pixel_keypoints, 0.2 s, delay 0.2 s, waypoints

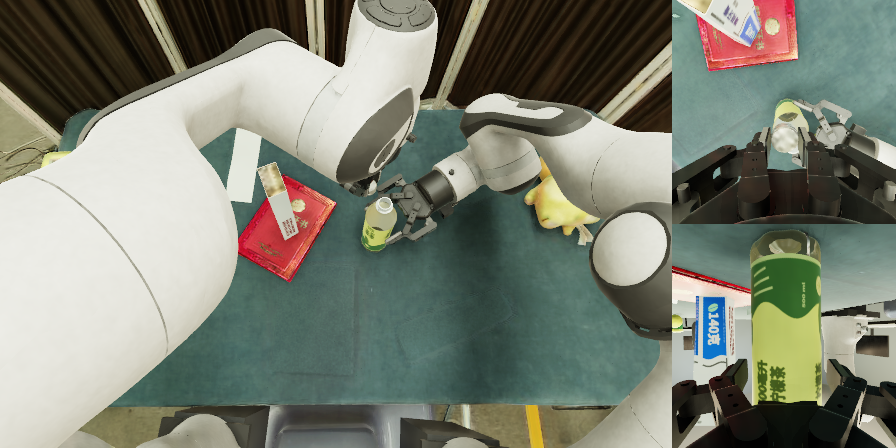R 90 0 811, -85 52 1, 49 81 -32, 71. L 53 -71 648, 0 36 93, 59 -75 29, 26. Camera 864, 1 -36 -93

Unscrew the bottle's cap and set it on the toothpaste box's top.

R595451495532466497558528492 L505364496508421491500433502
